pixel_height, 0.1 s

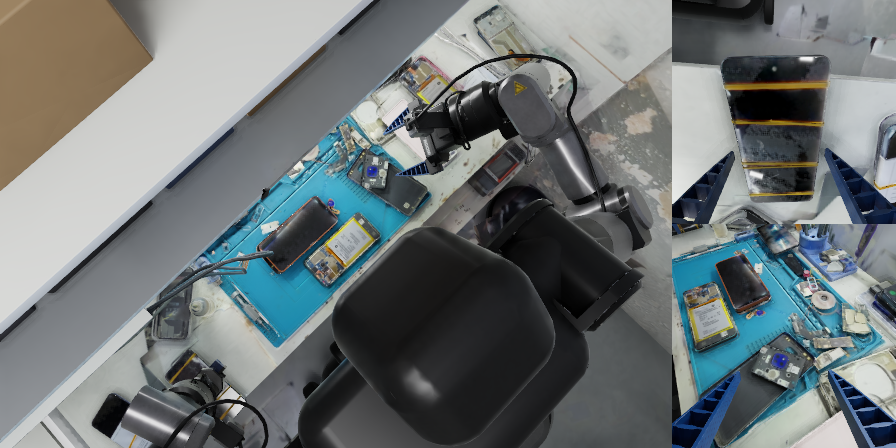R 123 962 296, -71 67 -21, -27 0 96, 87. L -273 1024 -182, -8 100 0, -65 -5 -76, 88. Camera 1051, 0 99 15, 100 0 0

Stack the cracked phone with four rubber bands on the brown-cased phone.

R396153090500500500499 L203388024500500500501
